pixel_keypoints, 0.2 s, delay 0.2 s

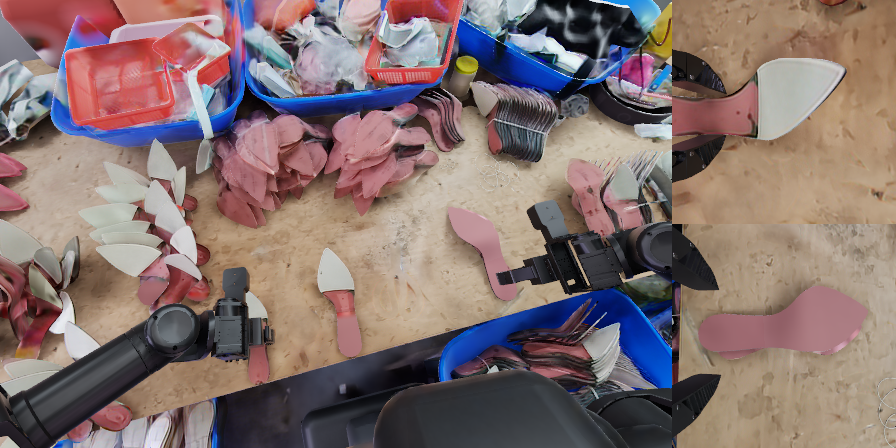R 421 116 798, -7 24 97, 96 -24 13, 87. L -188 276 800, 1 42 91, 99 -11 4, 46. Camera 856, -1 -42 -91

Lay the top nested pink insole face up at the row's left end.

R705560522652573522690557520 L408665501439671501403679500
